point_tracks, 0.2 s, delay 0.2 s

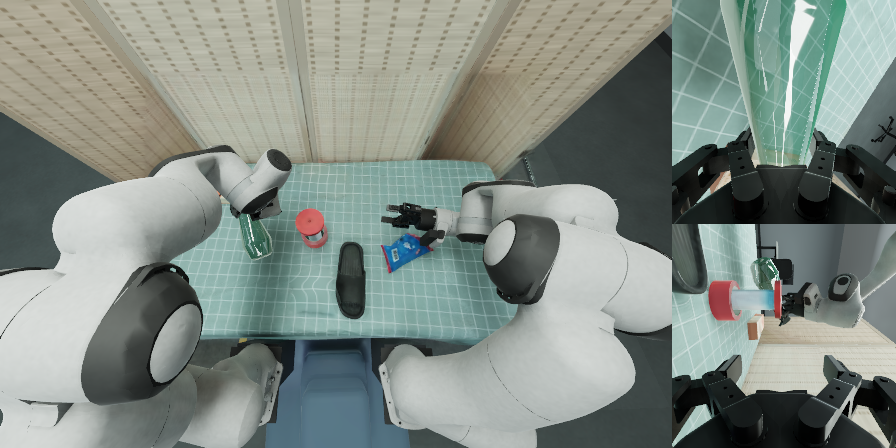R 169 -34 776, -99 -15 6, 0 -38 -92, 85. L -321 -41 817, -55 36 75, -72 25 -65, 54. Camera 876, -1 -38 -92
0: (421.5, 219.2, 0.769)
1: (382.8, 220.0, 0.825)
2: (389.1, 206.9, 0.728)
10: (255.9, 197.4, 0.727)
11: (235.7, 214.9, 0.793)
12: (256.0, 210.4, 0.841)

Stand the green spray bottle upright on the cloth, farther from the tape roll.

0: (463.7, 221.1, 0.749)
1: (422.2, 215.0, 0.816)
2: (433.6, 200.9, 0.719)
10: (250.0, 208.0, 0.695)
11: (224.3, 224.2, 0.741)
12: (231.2, 219.0, 0.768)
